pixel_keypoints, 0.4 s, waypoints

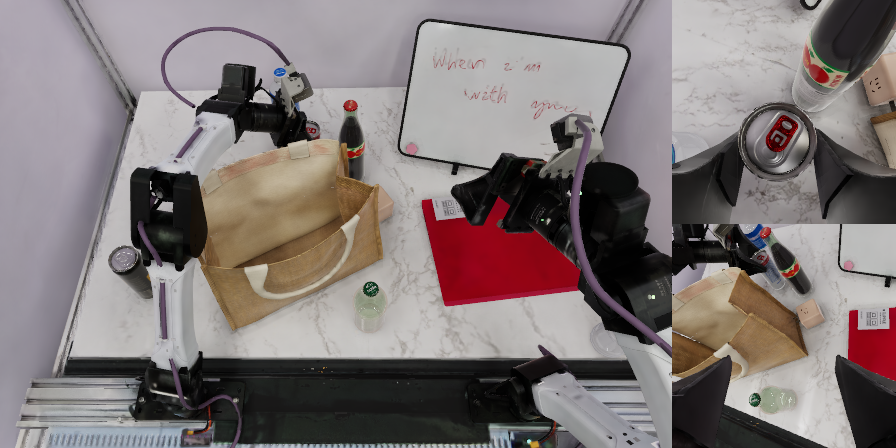R 210 -49 702, -39 -58 71, 88 0 48, 85. L -58 -192 1070, 85 -4 53, 35 79 -51, 53. Camera 970, -4 -48 -87

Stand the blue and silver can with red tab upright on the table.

R706526500 L420356489476367497472351477
